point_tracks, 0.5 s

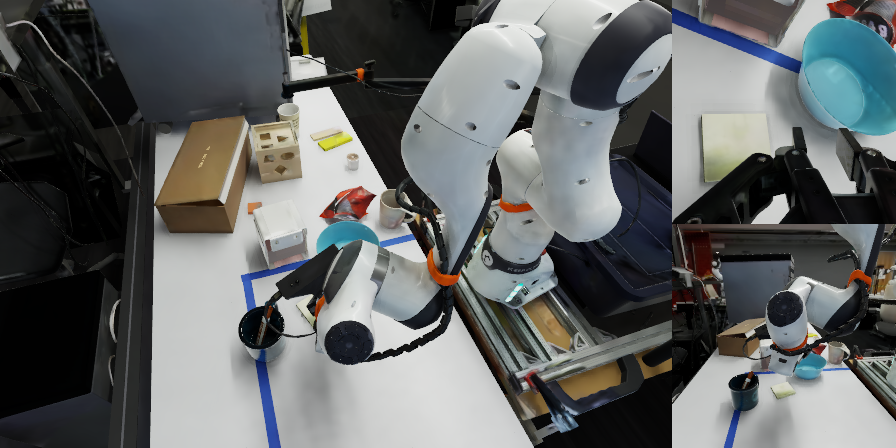R -6 139 843, -7 -8 99, 83 -56 2, 30. Camera 871, 0 -64 -76
0: (337.5, 298.4, 0.724)
1: (324.6, 289.9, 0.843)
2: (342.4, 277.8, 0.843)

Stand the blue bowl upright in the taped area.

0: (311.7, 256.9, 0.757)
1: (315.8, 272.8, 0.869)
2: (330.8, 258.2, 0.873)
